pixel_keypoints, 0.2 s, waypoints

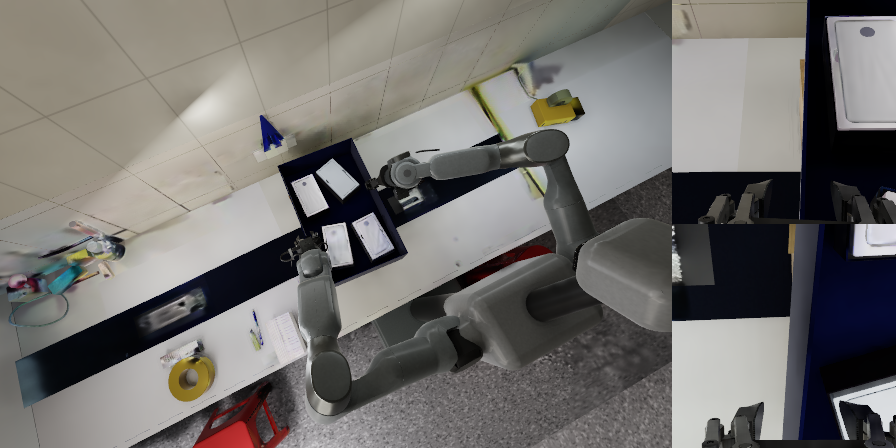R 146 -164 1215, -20 -4 98, -89 42 -17, 59. L -120 42 1175, -22 -31 92, 91 -40 9, 46. Camera 1400, 0 -27 -96

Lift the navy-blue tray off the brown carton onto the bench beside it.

R547436504544435503529445504 L473534503476512502462521503
